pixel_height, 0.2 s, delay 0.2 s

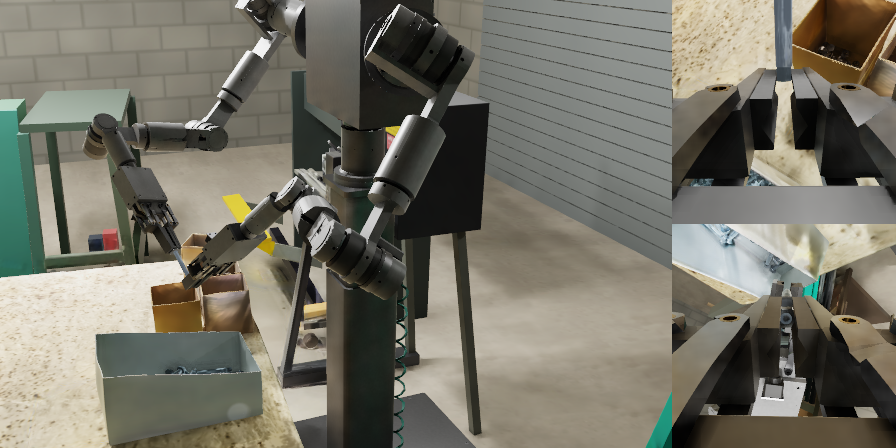R -359 627 1585, 51 64 -58, 54 28 79, 7. L -305 687 1527, -64 69 34, 62 19 76, 8. Base. Camera 889, 0 34 94, 100 0 0

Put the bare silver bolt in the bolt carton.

R170244263458446548493 L193281202500500500492 B500500500
